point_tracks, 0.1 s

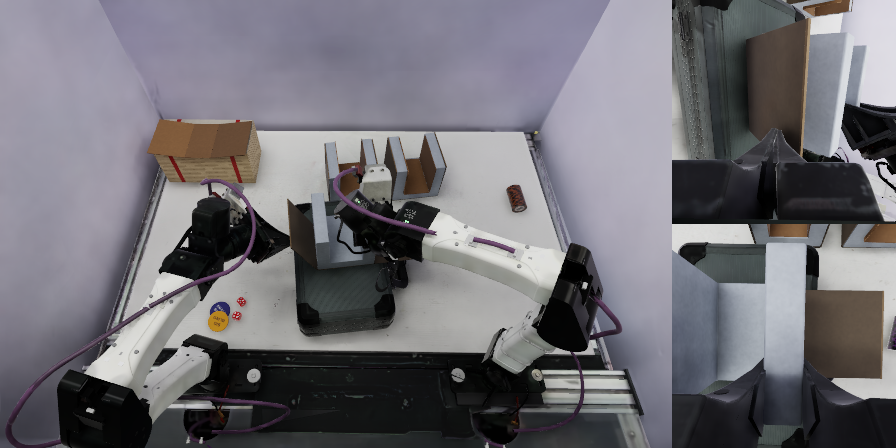R 69 9 879, -8 -27 96, 99 -10 5, 26. L -102 32 877, 61 -27 75, 56 -52 -64, 0. Camera 949, -2 -54 -84
0: (378.2, 246.4, 0.764)
1: (357.7, 229.5, 0.878)
2: (379.0, 227.4, 0.880)
10: (244.8, 257.4, 0.787)
11: (290.6, 236.6, 0.870)
12: (286.1, 241.3, 0.883)

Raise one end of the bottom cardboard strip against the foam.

0: (378.2, 246.4, 0.764)
1: (360.5, 229.2, 0.878)
2: (376.3, 227.6, 0.880)
10: (261.3, 242.8, 0.779)
11: (305.5, 221.3, 0.861)
12: (300.8, 226.1, 0.874)
